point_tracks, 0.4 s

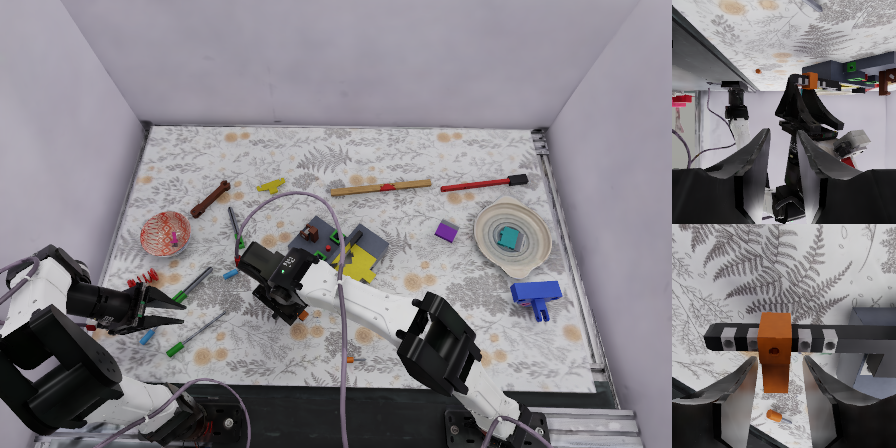R -85 181 865, -18 32 93, 62 -70 36, 36. L -314 178 785, 64 36 68, 1 -89 46, 23. Camera 909, 0 -46 -89
0: (302.3, 299.9, 0.753)
1: (288.0, 317.9, 0.855)
2: (304.9, 297.8, 0.875)
10: (114.0, 300.9, 0.704)
11: (178.3, 304.1, 0.795)
12: (174.2, 325.6, 0.775)

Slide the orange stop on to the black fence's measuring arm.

0: (304.4, 297.5, 0.754)
1: (289.8, 315.5, 0.855)
2: (306.3, 295.6, 0.875)
10: (114.0, 301.0, 0.704)
11: (178.3, 304.0, 0.795)
12: (174.2, 325.6, 0.775)
